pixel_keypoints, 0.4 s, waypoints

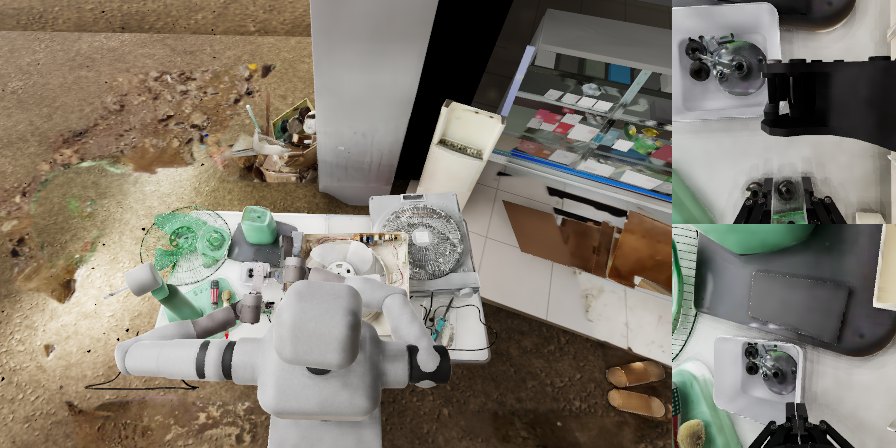R -257 205 1398, -50 21 84, 86 24 45, 1. L -265 300 1373, 2 16 99, 100 7 -3, 26. Camera 1347, 1 -51 -86

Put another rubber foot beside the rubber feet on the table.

R445576500432579502435580498 L416600489428603489418602488
